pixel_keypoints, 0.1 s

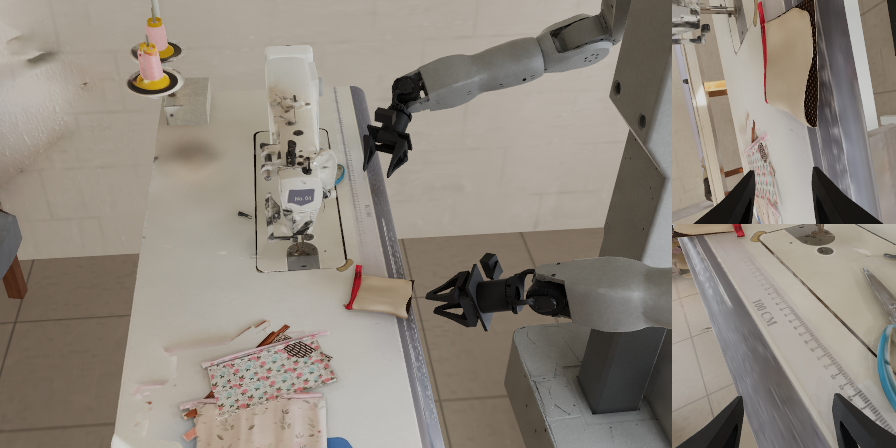R 94 -125 1898, -35 86 -36, -92 -24 31, 54. L 182 143 1520, -84 15 52, 42 79 45, 35. Base. Camera 1129, 0 -78 -63

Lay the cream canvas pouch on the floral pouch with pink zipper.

R558354500557425499525413500 L661607500606636501594598499 B507493500
